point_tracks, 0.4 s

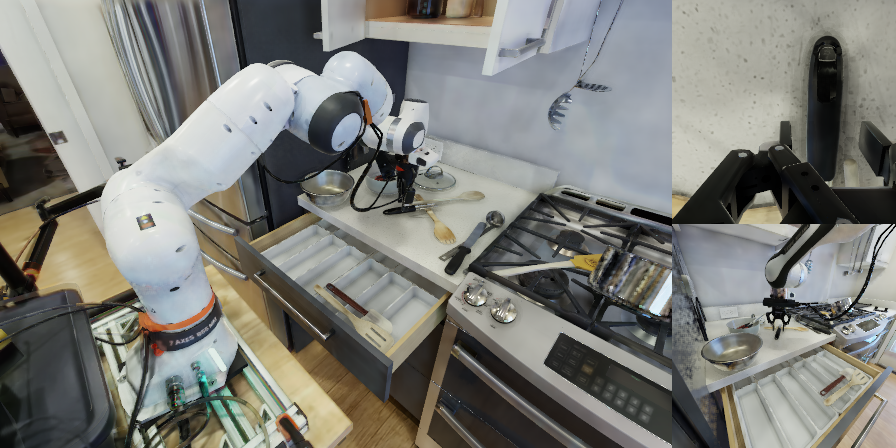R 229 -67 1126, 1 82 57, -7 -57 82, 52. Camera 637, -2 -82 -58
0: (406.7, 172.5, 1.058)
1: (405.4, 210.1, 1.097)
2: (400.4, 199.0, 1.156)

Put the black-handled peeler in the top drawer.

0: (406.4, 178.5, 1.073)
1: (405.6, 215.3, 1.112)
2: (400.5, 204.0, 1.172)
